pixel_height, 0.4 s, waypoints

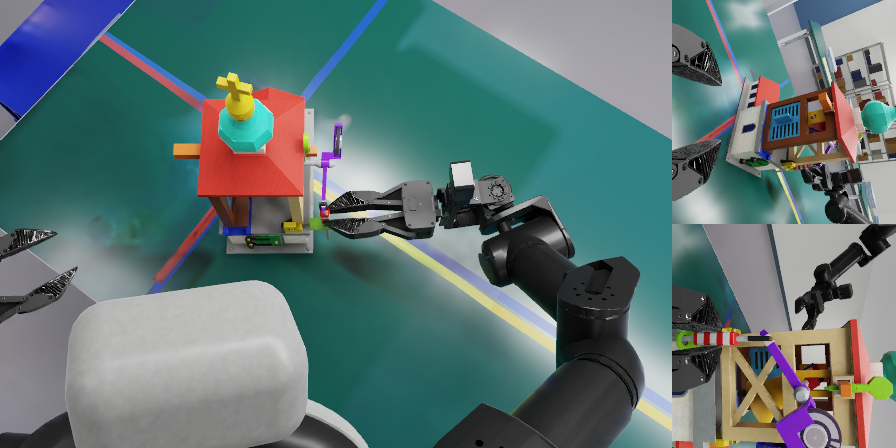R -9 984 311, -100 6 -6, -6 5 100, 14. L -400 923 236, 76 31 57, 52 23 -82, 54. Camera 1114, 0 96 29, 100 0 0

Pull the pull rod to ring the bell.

R330217119489499499486 L062253191500500501499
